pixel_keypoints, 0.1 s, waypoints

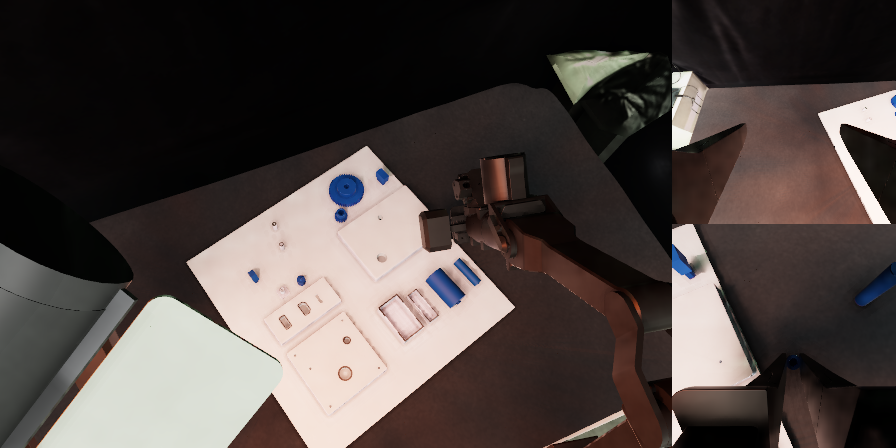R 217 -9 825, -9 -12 99, 99 -15 7, 10. L -301 116 497, -24 -36 90, 95 -29 14, 86. Camera 778, -1 -42 -91

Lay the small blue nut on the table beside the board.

R657506501615496500642490502 L159799500258646500152697500
